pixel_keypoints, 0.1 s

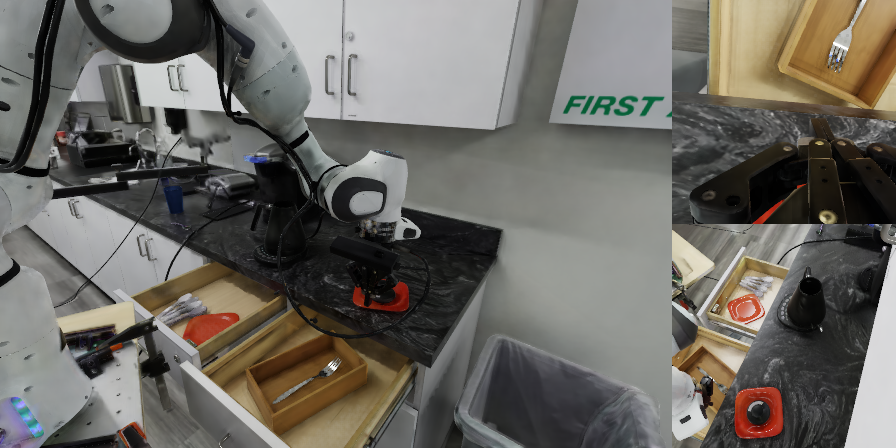R 75 178 765, -8 92 39, -85 -26 45, 0. Camera 729, 2 -93 -37

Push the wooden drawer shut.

R515582376515654394504646400
